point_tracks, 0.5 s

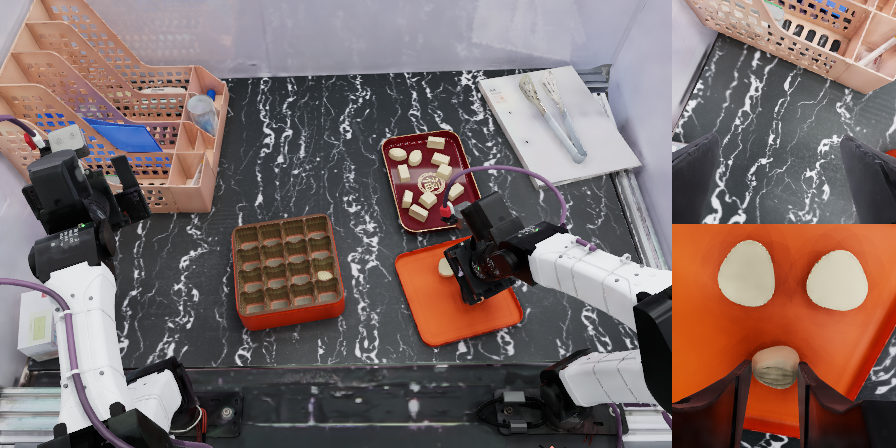R 245 117 990, -14 21 97, 89 -40 22, 34. L -367 -24 874, -32 -35 88, 92 -35 19, 91. Camera 929, -3 -53 -85
0: (503.7, 282.6, 0.874)
1: (461.4, 296.7, 0.984)
2: (487.0, 283.7, 0.996)
10: (97.4, 237.7, 0.769)
11: (136.9, 196.7, 0.885)
12: (66.1, 221.4, 0.864)

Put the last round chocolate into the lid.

0: (504.6, 283.0, 0.871)
1: (458.1, 298.7, 0.979)
2: (491.1, 281.8, 0.995)
10: (97.4, 237.6, 0.769)
11: (137.1, 196.5, 0.885)
12: (65.8, 221.3, 0.864)
